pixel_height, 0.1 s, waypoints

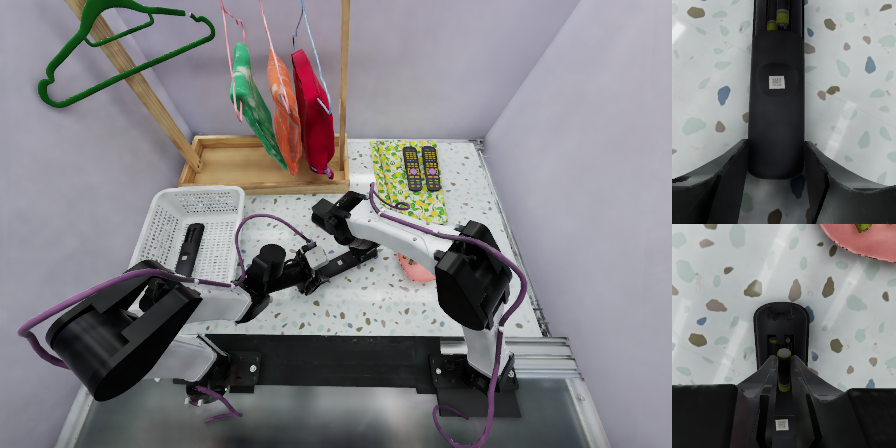R 89 651 270, 49 83 26, 44 2 -90, 9. L -35 683 213, 80 45 40, 46 -4 -89, 46. Camera 703, 0 88 47, 100 0 0

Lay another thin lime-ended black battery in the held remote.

R366248055500500501491 L322271021500500500454
